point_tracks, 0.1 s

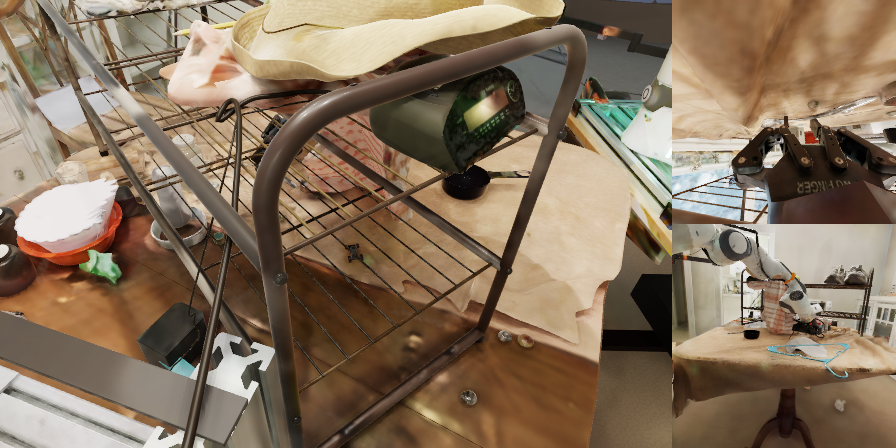R -157 -125 882, -70 68 23, 34 59 -73, 39. Camera 496, 0 -77 -64
0: (299.5, 120.2, 0.855)
1: (256.7, 156.1, 0.904)
2: (262.7, 170.3, 0.860)

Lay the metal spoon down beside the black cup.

0: (295.3, 123.1, 0.856)
1: (252.5, 158.0, 0.906)
2: (258.1, 172.8, 0.862)
